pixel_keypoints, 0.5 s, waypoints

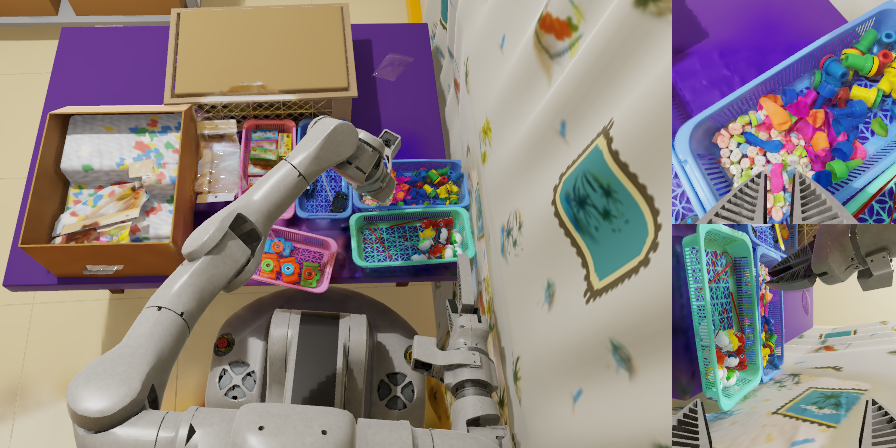R 235 112 1108, 6 -67 74, 2 -74 -68, 119. L 100 -78 1336, 18 13 98, 84 50 -22, 20. Camera 1231, 2 -43 -90

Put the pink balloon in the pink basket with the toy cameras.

R627661500614619498626551502 L537440532551460529534447529
